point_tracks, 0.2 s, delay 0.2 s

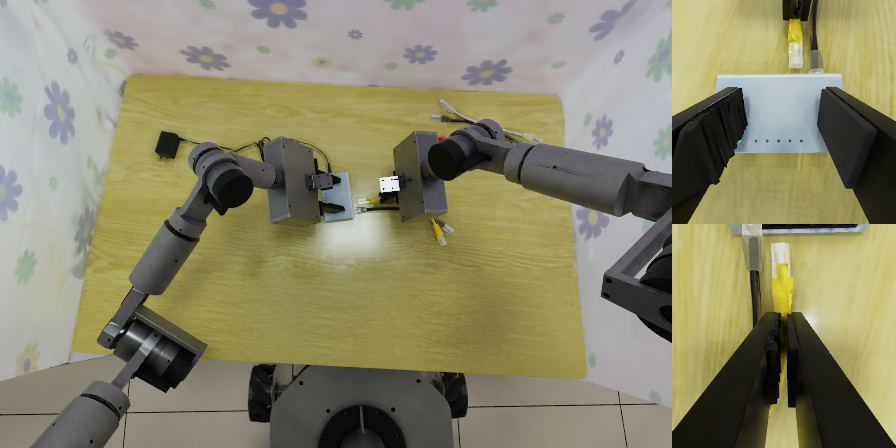R 107 -56 800, -32 20 93, -8 -98 18, 4. L -5 -58 783, 59 10 80, 12 97 -21, 50. Camera 794, 1 -22 -98
0: (418.4, 178.9, 0.689)
1: (388.9, 202.6, 0.798)
2: (387.6, 191.2, 0.802)
10: (292.8, 184.0, 0.687)
11: (335.6, 211.8, 0.776)
12: (331.4, 178.6, 0.791)

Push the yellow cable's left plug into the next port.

0: (415.5, 179.0, 0.689)
1: (386.3, 201.8, 0.798)
2: (385.2, 192.3, 0.802)
10: (292.9, 183.9, 0.687)
11: (335.5, 211.4, 0.776)
12: (331.4, 179.0, 0.791)
